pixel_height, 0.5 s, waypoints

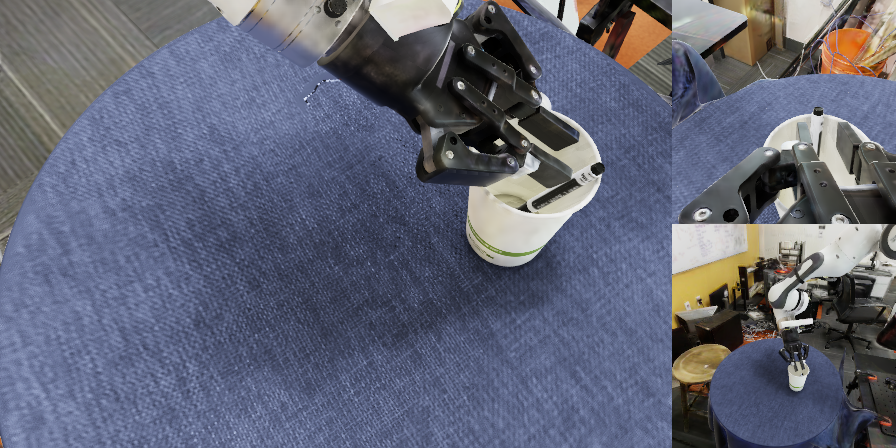R 142 418 271, 82 52 -26, -30 -1 -95, 26. Camera 540, 0 89 46, 100 0 0

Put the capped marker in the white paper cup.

R561115160500500500501
